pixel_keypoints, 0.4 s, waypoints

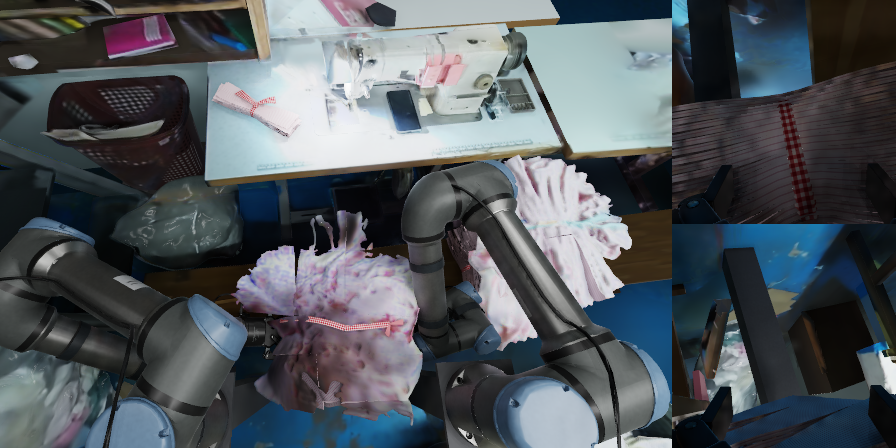R 144 375 1007, -79 58 19, 37 71 -60, 88. L -100 307 946, 88 13 45, 2 -97 23, 87. Camera 792, 3 -38 -92

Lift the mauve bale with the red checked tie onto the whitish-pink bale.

R578651483538658484554708484 L422661483464627485463692483
